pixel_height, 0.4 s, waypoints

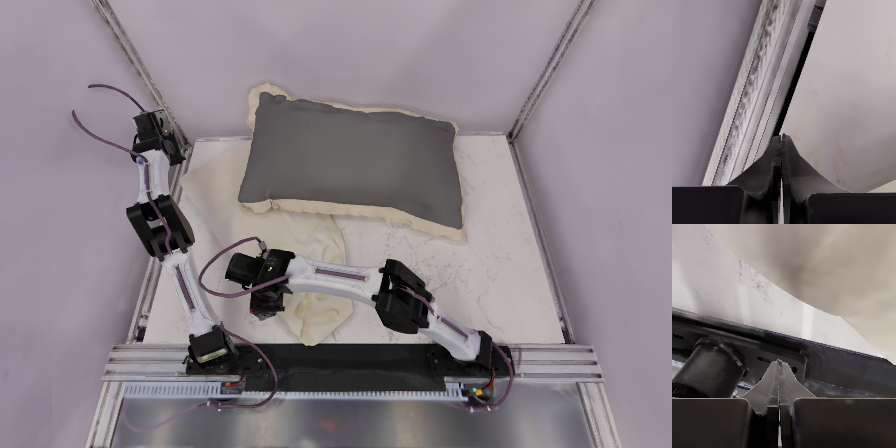R -222 889 243, -32 95 6, 95 32 1, 0. L -549 884 738, -26 71 65, 94 4 33, 0. Camera 977, -4 87 49, 100 4 0

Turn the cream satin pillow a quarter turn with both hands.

R262314058500500499500 L188167049491504496500
